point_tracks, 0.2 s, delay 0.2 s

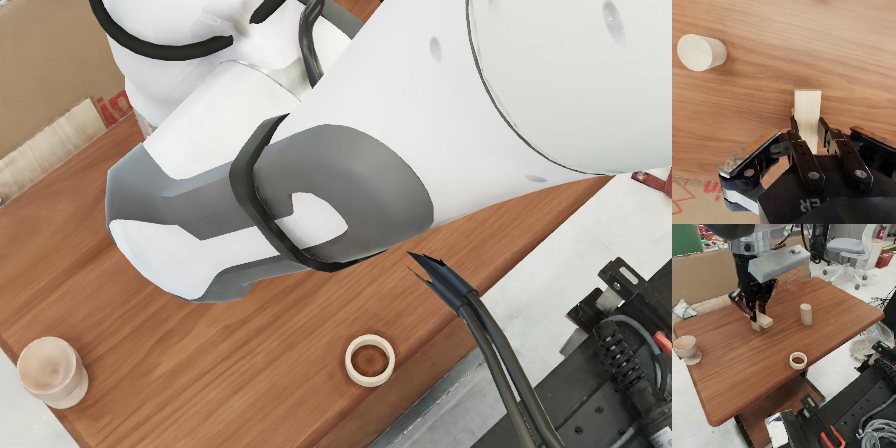R -91 -7 856, 1 41 91, -58 74 -33, 29. Camera 826, 0 -41 -91
0: (210.2, 146.6, 0.746)
1: (245.2, 194.2, 0.864)
2: (209.3, 237.0, 0.848)

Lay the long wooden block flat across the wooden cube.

0: (211.0, 146.9, 0.747)
1: (253.3, 184.2, 0.868)
2: (200.5, 247.0, 0.845)
